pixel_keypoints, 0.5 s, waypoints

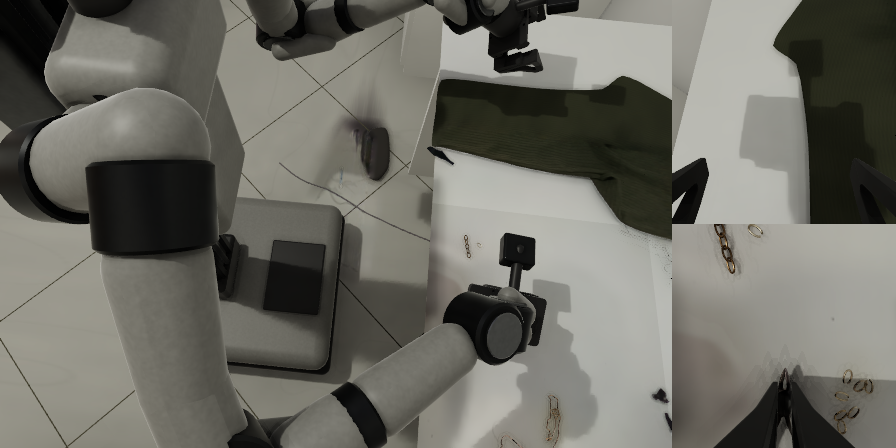R 233 124 721, 7 2 100, 98 20 -8, 8. L 340 -306 795, 78 17 61, -11 98 -14, 89. Base. Camera 739, 0 -36 -93

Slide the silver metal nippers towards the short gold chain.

R675626514644604511656607513 L660183500698273501701187500
